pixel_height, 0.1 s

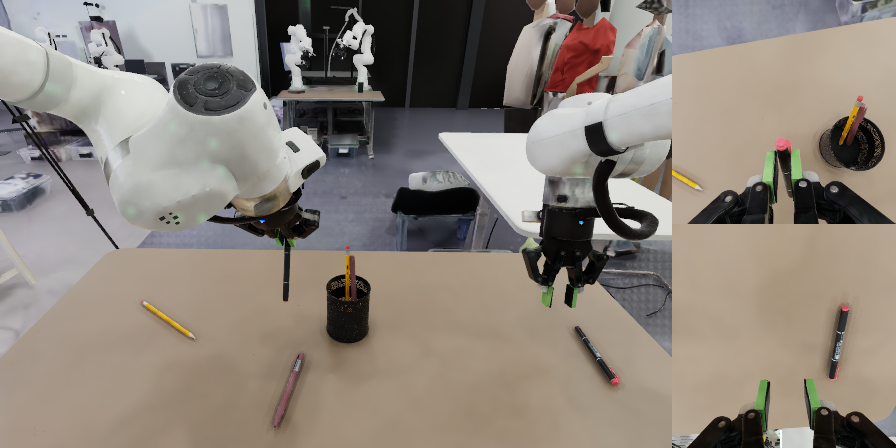R 401 437 548, -2 95 -30, 100 0 -7, 31. L -82 324 565, 7 79 60, 100 -2 -10, 10. Camera 535, 0 47 89, 100 -1 0

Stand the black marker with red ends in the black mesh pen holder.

R581306079480498501501 L288228235523505497490
